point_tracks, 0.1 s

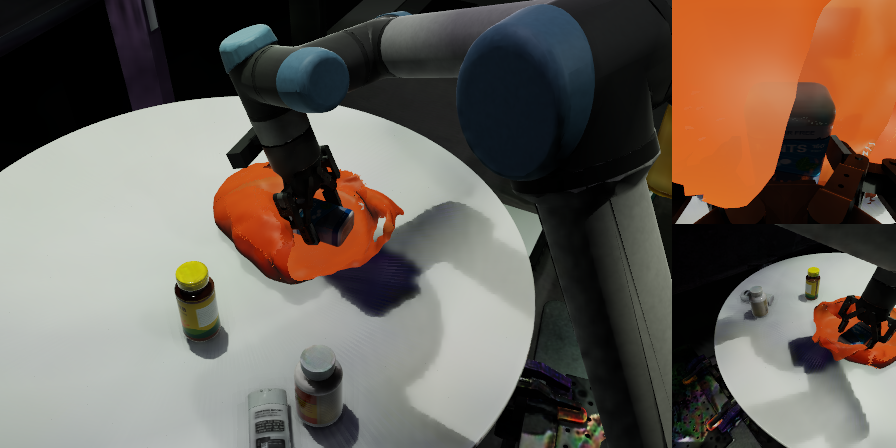R -19 -3 1078, 34 80 49, 41 -60 69, 75. Camera 736, 0 -75 -66
0: (294.2, 154.2, 1.019)
1: (310.0, 241.2, 1.045)
2: (336.6, 203.6, 1.110)

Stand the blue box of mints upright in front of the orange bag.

0: (294.3, 154.2, 1.018)
1: (315.8, 232.9, 1.059)
2: (331.3, 211.1, 1.097)
